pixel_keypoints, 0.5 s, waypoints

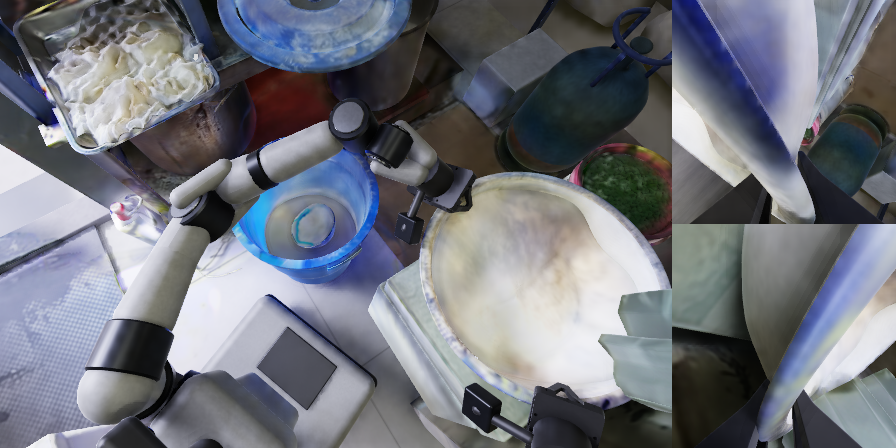R 309 234 463, 55 -18 82, 3 -97 -23, 13. L 224 -36 596, 69 36 62, -51 -36 78, 15. Camera 1324, 0 -32 -95

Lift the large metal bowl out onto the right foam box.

R720842512717757511719739519 L587427508617470499626476519
